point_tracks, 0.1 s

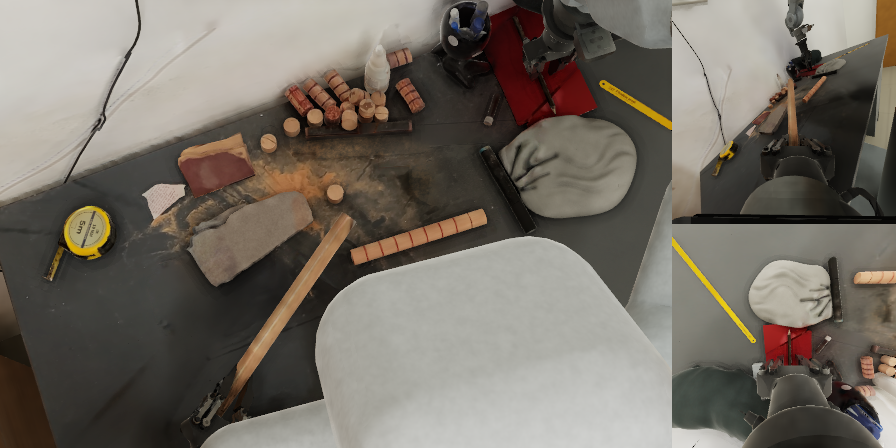R 307 -224 1453, 0 25 97, -95 31 -8, 30. L -126 201 1295, 25 -69 68, 79 55 26, 23. Camera 1365, 0 -27 -96
0: (559.5, 39.0, 1.337)
1: (556.9, 69.0, 1.455)
2: (525.9, 78.8, 1.451)
10: (211.1, 451.3, 1.214)
11: (254.8, 382.9, 1.301)
12: (228.2, 366.5, 1.290)

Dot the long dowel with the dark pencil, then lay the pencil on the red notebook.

0: (559.5, 41.1, 1.342)
1: (547.6, 73.5, 1.459)
2: (535.2, 77.5, 1.457)
10: (244.7, 426.4, 1.222)
11: (287.8, 357.0, 1.300)
12: (277.4, 347.7, 1.293)
